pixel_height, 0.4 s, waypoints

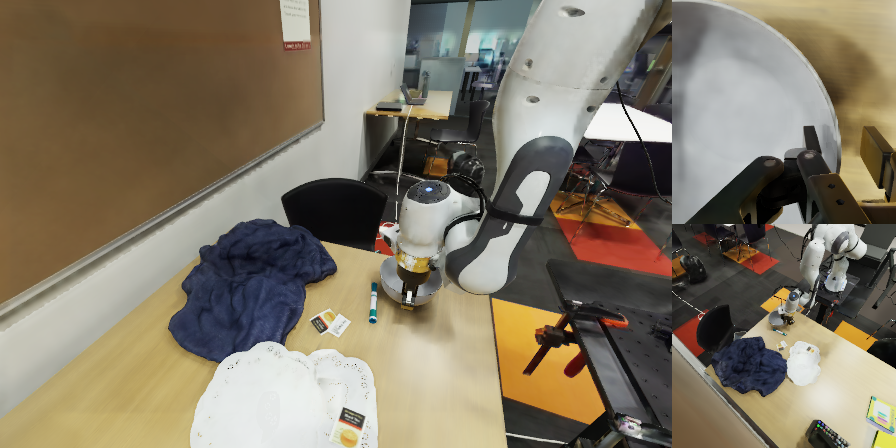R 179 553 488, 6 98 17, -29 18 -94, 33. Camera 604, 0 55 84, 100 1 0

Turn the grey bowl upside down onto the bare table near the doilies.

R407299049500501500467
